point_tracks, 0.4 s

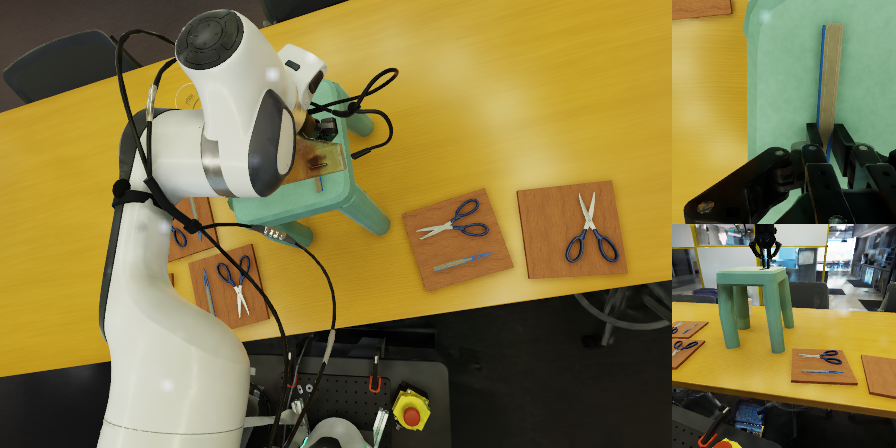R -45 -136 671, 22 11 97, -96 20 19, 11. Camera 965, -22 -11 -97
0: (289.3, 125.5, 0.554)
1: (319.6, 148.0, 0.668)
2: (303.5, 152.0, 0.673)

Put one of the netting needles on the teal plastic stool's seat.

0: (288.1, 126.3, 0.553)
1: (315.8, 149.5, 0.668)
2: (305.4, 152.1, 0.672)
